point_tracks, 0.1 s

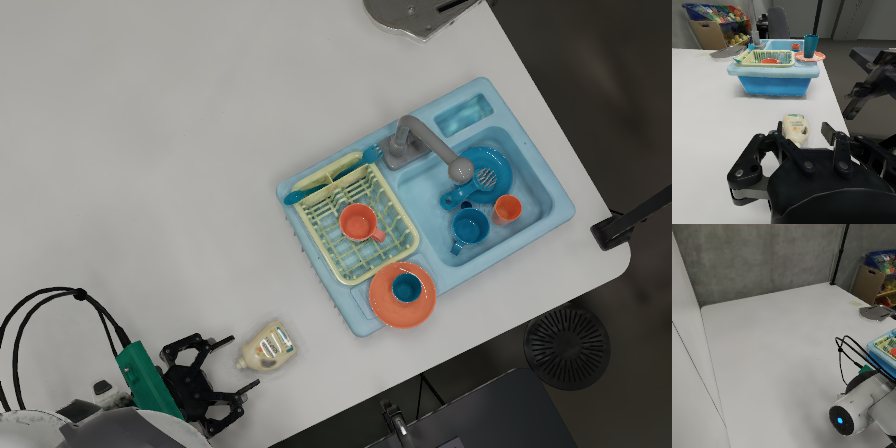R -137 202 1000, 74 -34 58, 54 82 -21, 70. Camera 1097, 0 -24 -97
0: (170.0, 401.8, 0.930)
1: (226.7, 335.5, 1.010)
2: (258.0, 388.6, 0.991)

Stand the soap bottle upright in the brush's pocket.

0: (179.7, 389.9, 0.966)
1: (232.8, 323.5, 1.047)
2: (266.9, 384.5, 1.024)
